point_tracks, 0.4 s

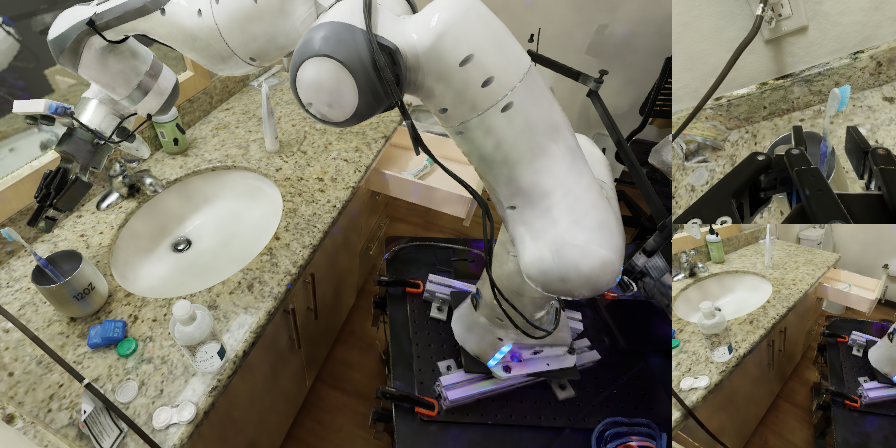R -481 -1 600, -35 91 -24, -80 -16 57, 35. Camera 608, 0 -68 -73
0: (78.9, 159.5, 0.629)
1: (46.9, 226.0, 0.585)
2: (35.1, 220.5, 0.616)

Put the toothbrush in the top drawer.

0: (72.1, 177.1, 0.630)
1: (39.3, 244.8, 0.587)
2: (27.8, 237.9, 0.619)
